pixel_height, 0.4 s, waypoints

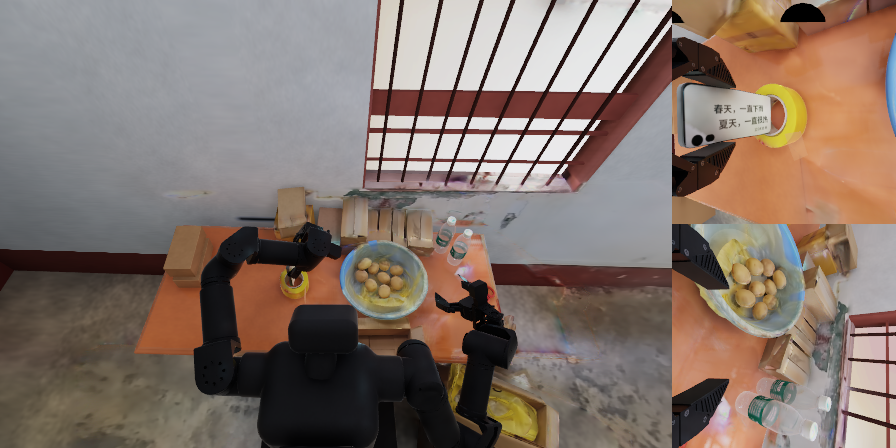R 396 1213 561, -34 58 74, 92 3 40, 108. L -174 1227 659, -46 89 5, -14 -1 -99, 73. Camera 1388, -1 82 57, 100 1 0

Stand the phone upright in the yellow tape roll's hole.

L294270134499500500459
